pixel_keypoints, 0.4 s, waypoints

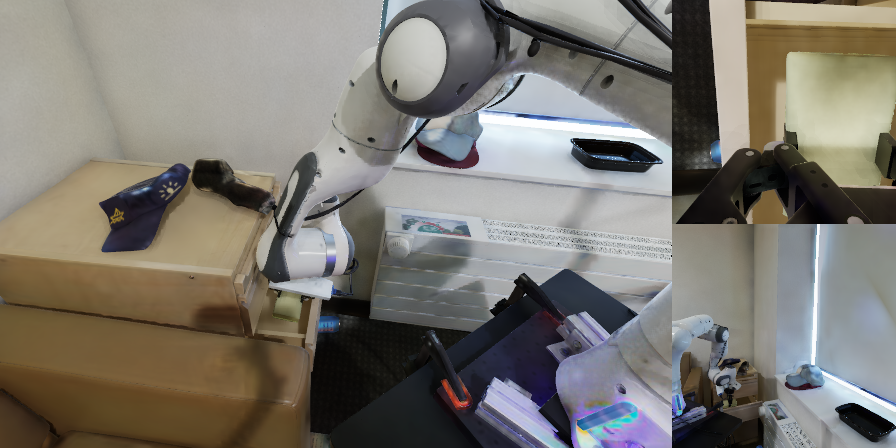R -121 199 860, -27 75 61, -96 -26 -10, 57. Camera 485, 6 -77 -63

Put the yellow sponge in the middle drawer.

R473580521472624518458620524
